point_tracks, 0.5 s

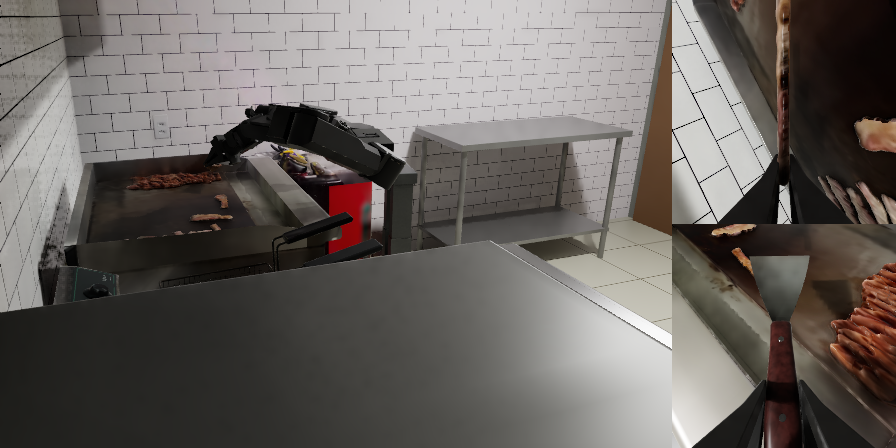R -336 -304 2290, -32 83 -45, -91 -14 39, 24. L -408 -192 1880, -81 49 32, 52 86 -2, 7. Base. Camera 995, 0 -94 -34
0: (261.0, 122.0, 2.345)
1: (254.2, 145.9, 2.282)
2: (244.5, 144.9, 2.299)
10: (236.0, 143.3, 1.841)
11: (209.8, 167.3, 1.880)
12: (205.5, 160.1, 1.880)
base: (0.000, 0.000, 0.000)

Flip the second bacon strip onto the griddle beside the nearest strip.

0: (260.8, 118.0, 2.368)
1: (250.9, 141.3, 2.311)
2: (246.7, 140.9, 2.319)
10: (232.4, 141.0, 1.831)
11: (202.9, 162.7, 1.860)
12: (202.8, 158.5, 1.873)
base: (0.000, 0.000, -0.001)
